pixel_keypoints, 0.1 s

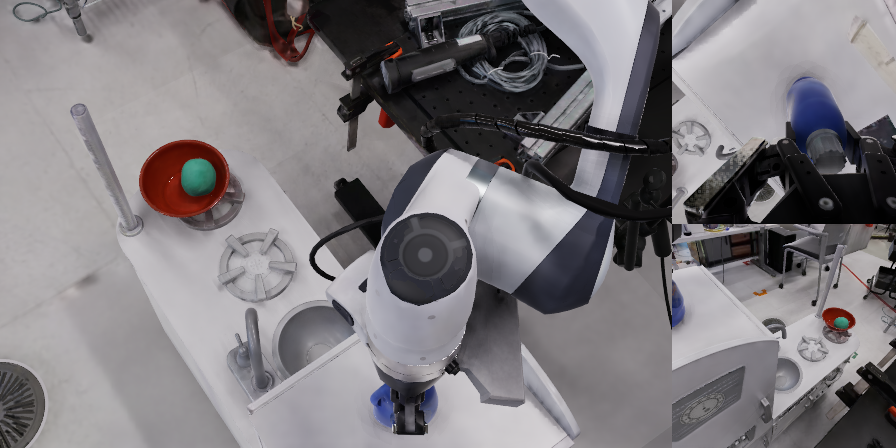R 76 184 941, 3 47 88, -1 88 -47, 42. Camera 1381, 0 -46 -89

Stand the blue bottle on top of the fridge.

R571693499564732489563761509
